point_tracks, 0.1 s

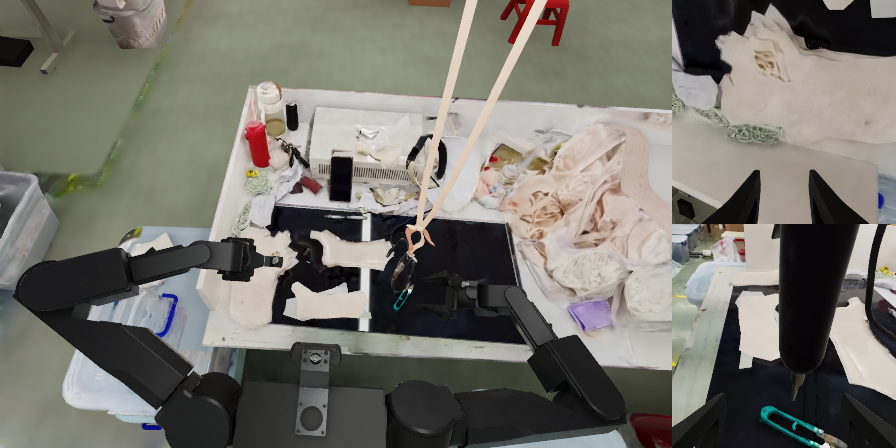R 230 185 1053, -95 -4 31, 20 -85 48, 71. L -229 95 1011, 0 14 99, -7 99 -14, 29. Camera 1082, 2 -55 -83
0: (469.5, 297.8, 1.016)
1: (420.5, 309.4, 1.031)
2: (423.7, 277.6, 1.075)
10: (234.5, 258.5, 0.892)
11: (245.6, 270.8, 1.007)
12: (247.5, 251.8, 1.014)

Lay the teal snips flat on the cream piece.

0: (466.5, 282.4, 1.047)
1: (422.7, 302.7, 1.058)
2: (419.1, 272.8, 1.098)
10: (234.5, 258.6, 0.892)
11: (245.6, 271.1, 1.007)
12: (247.6, 251.7, 1.014)
